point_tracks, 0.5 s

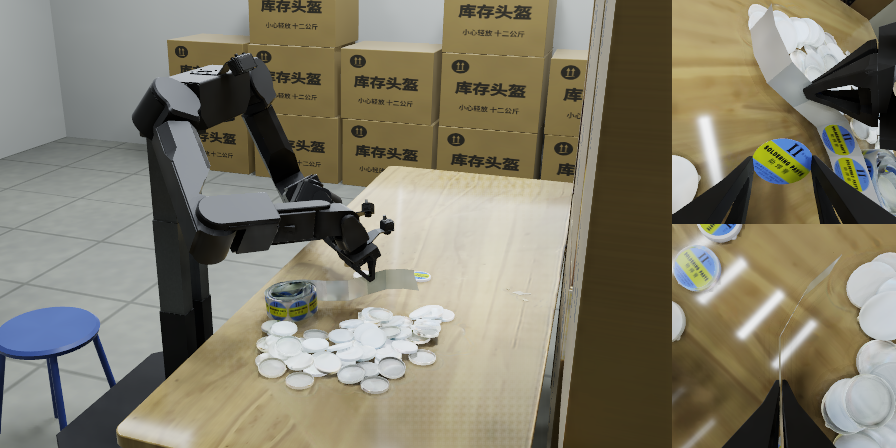R 79 122 1765, 39 78 49, 45 31 -84, 2. L 39 82 1847, 36 80 -47, -48 -27 -83, 45. Camera 792, 0 -94 -34
0: (350.6, 236.6, 1.706)
1: (367.8, 274.8, 1.774)
2: (372.3, 278.2, 1.756)
10: (334.2, 218.0, 1.903)
11: (345.6, 254.3, 1.820)
12: (358.1, 260.6, 1.874)

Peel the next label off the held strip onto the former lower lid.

0: (351.0, 245.7, 1.715)
1: (367.9, 283.8, 1.782)
2: (372.1, 287.0, 1.765)
10: (345.9, 206.0, 1.892)
11: (349.9, 253.6, 1.856)
12: (360.0, 252.8, 1.904)
